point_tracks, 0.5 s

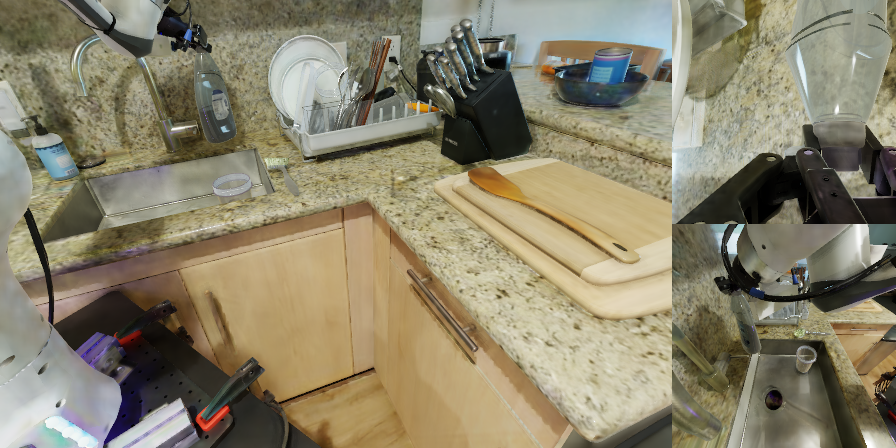R -377 -501 944, 36 0 93, -92 -15 35, 31. Camera 522, -7 -84 -55
0: (168.3, 24.0, 0.832)
1: (210.3, 47.6, 0.935)
2: (196.3, 48.2, 0.953)

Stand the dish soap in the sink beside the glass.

0: (165.8, 20.8, 0.821)
1: (204.4, 45.0, 0.929)
2: (198.8, 45.3, 0.936)
